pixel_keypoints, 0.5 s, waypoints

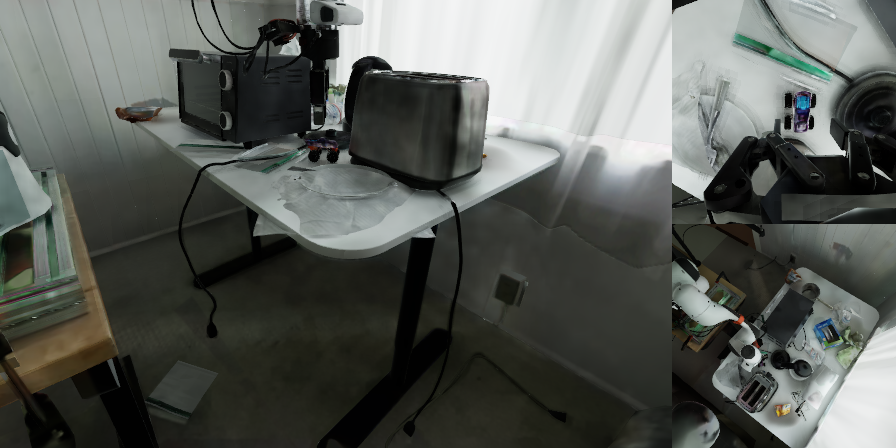R -34 -228 703, -2 88 48, 4 -48 88, 63. Camera 236, 2 -87 -49

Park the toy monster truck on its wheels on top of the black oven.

R487291540484386536489370539
